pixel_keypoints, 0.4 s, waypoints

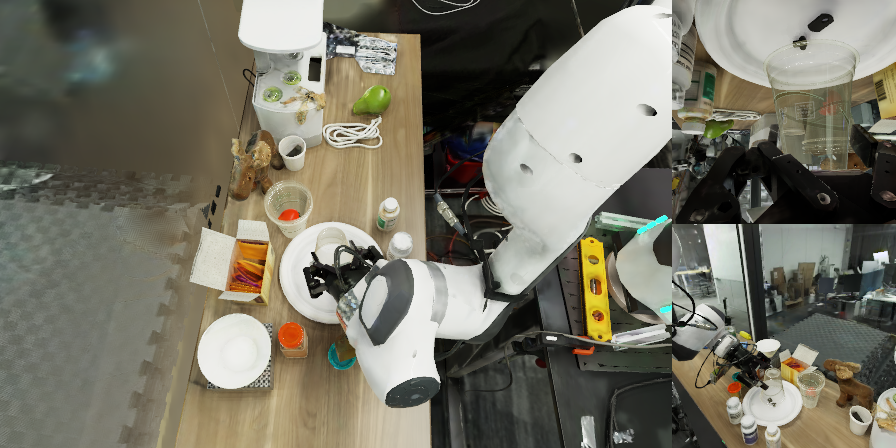R -4 51 803, -28 -43 86, -94 29 -16, 64. Camera 854, 0 -45 -89

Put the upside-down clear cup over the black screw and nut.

R517597499517531498474552498
